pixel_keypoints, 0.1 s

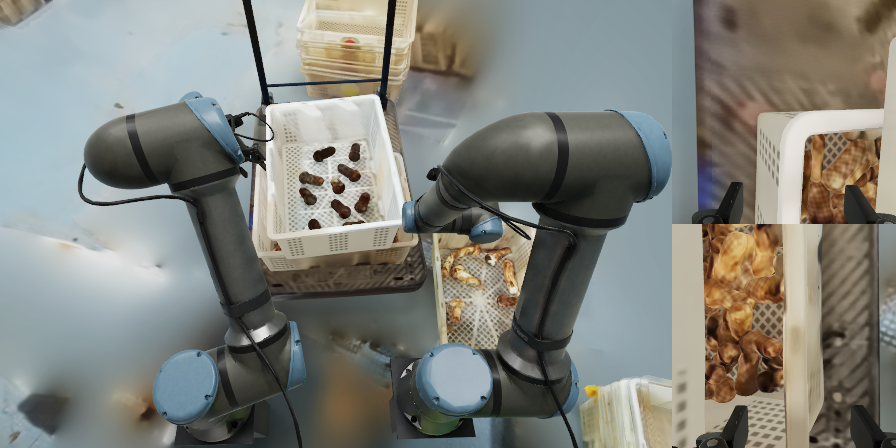R 238 -3 1170, -35 38 86, 94 12 33, 70. L -261 -171 1286, 40 46 79, 91 -28 -30, 70. Camera 1366, -1 -52 -85

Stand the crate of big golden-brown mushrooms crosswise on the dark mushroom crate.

R614449443573475446603481450 L387362447422393452401405451
